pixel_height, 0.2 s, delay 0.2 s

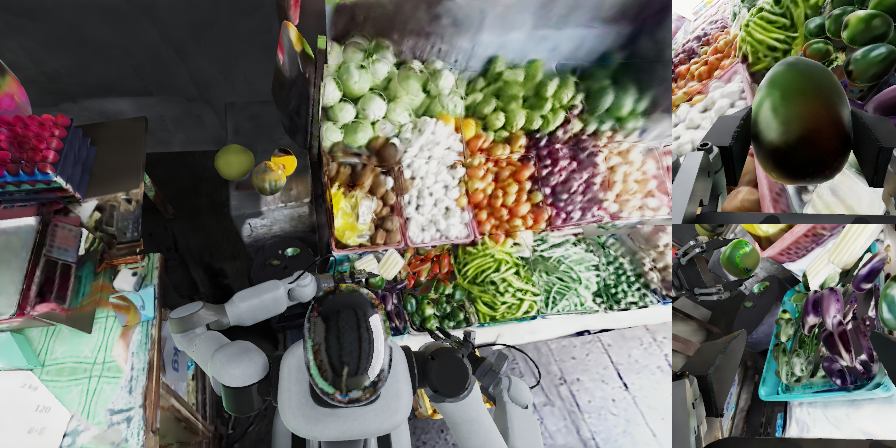R 339 1209 289, -62 32 71, 65 72 24, 80. L 152 1201 454, 89 40 20, -23 78 -58, 57. Camera 1868, 0 86 50, 100 -1 0

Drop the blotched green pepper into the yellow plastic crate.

R406301680522475494502 L378281668501500499490
